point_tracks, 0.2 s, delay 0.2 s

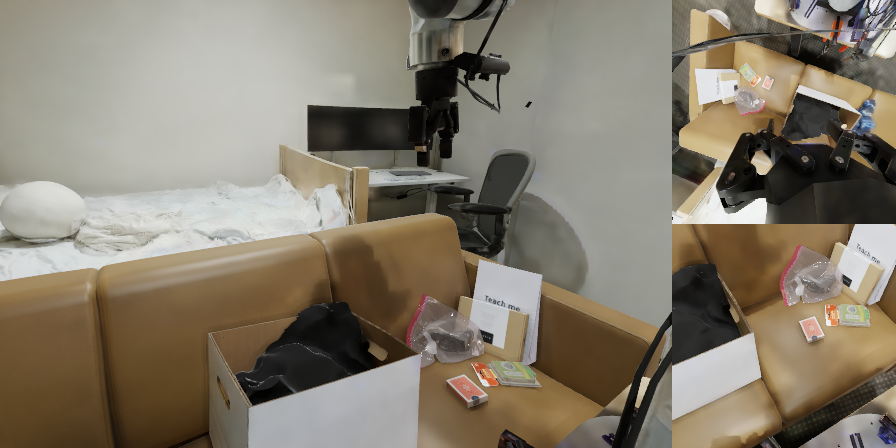R 188 -116 646, 8 95 31, -66 29 -69, 88. Camera 742, 2 -96 -28
0: (435.9, 95.4, 0.608)
1: (447.5, 158.4, 0.683)
2: (421.2, 167.7, 0.608)

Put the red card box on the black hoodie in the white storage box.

0: (441.4, 122.3, 0.638)
1: (453.8, 180.1, 0.710)
2: (426.2, 191.0, 0.639)
